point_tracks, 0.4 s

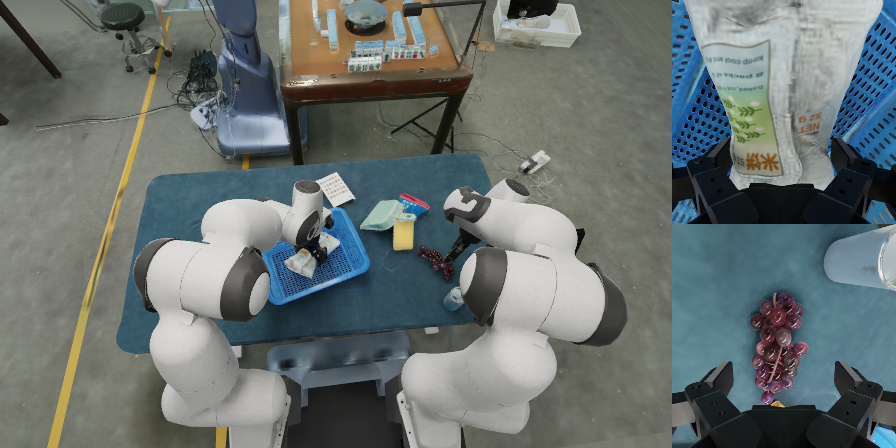R 383 93 1126, -25 57 78, -59 55 -59, 85. L -95 115 1167, -6 66 75, 81 47 -35, 80. Camera 1146, -2 -48 -88
0: (472.2, 232.0, 1.032)
1: (457.9, 243.0, 1.157)
2: (445.5, 262.0, 1.095)
10: (308.1, 235.2, 1.077)
11: (319.8, 264.9, 1.149)
12: (296.9, 250.2, 1.184)

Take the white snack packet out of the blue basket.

10: (305.8, 223.0, 1.005)
11: (318.5, 255.7, 1.077)
12: (294.3, 240.4, 1.112)
